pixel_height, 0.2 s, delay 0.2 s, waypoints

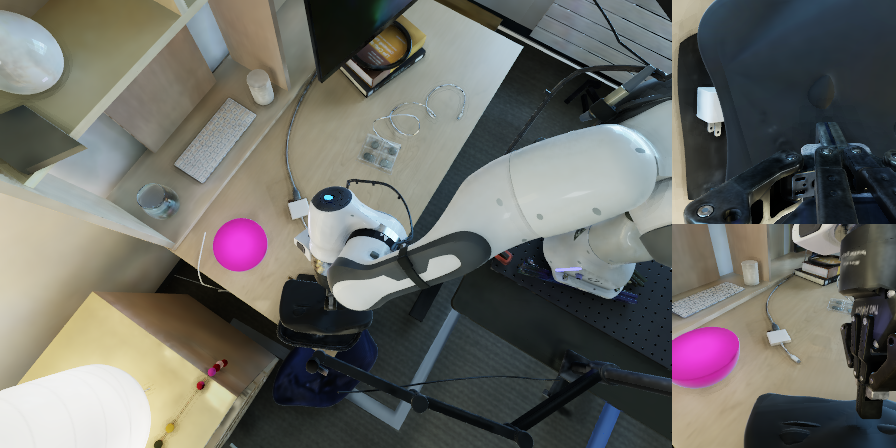R 0 831 -2, -1 86 -51, -3 -51 -86, 1. Camera 967, 1 97 23, 100 -1 0

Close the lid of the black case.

R328315096501503501499
